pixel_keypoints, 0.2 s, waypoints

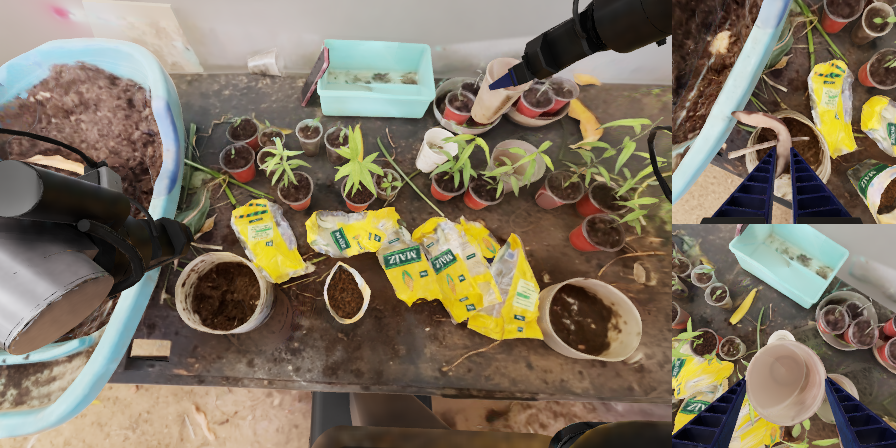R 297 -254 496, -27 -12 96, 84 -51 17, 77. L -263 43 472, -14 3 99, 90 -41 14, 16. Camera 732, 0 -33 -94

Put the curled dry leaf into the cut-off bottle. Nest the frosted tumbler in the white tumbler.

R703250618624307596663277590 L331580537372562527354574528
